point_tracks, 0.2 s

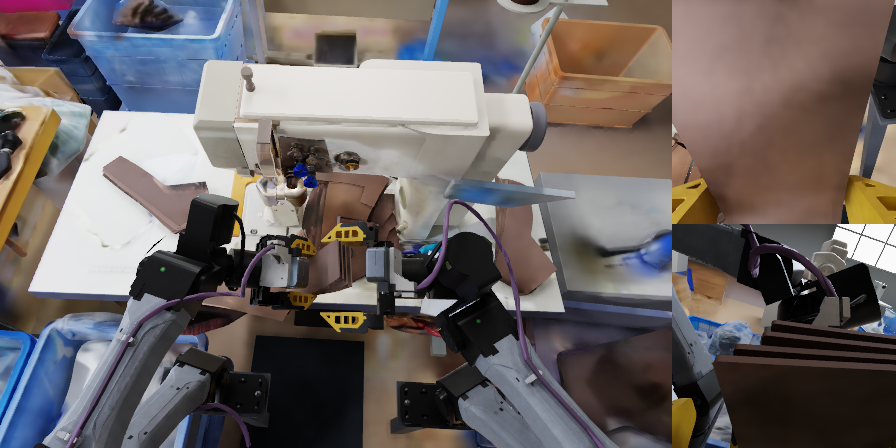R -9 74 576, -100 -2 -4, 2 -98 20, 93. L -41 83 666, 88 15 44, -4 97 -24, 59. Camera 864, 2 -49 -87
0: (414.5, 278.6, 0.581)
1: (328.5, 318.5, 0.565)
2: (330.0, 237.0, 0.588)
10: (236.7, 267.9, 0.613)
11: (309.2, 299.9, 0.657)
12: (311.8, 251.2, 0.676)

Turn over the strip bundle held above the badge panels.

0: (414.2, 274.3, 0.575)
1: (326.2, 312.4, 0.561)
2: (329.7, 230.5, 0.582)
10: (236.7, 267.9, 0.613)
11: (309.5, 293.5, 0.659)
12: (311.4, 257.4, 0.673)
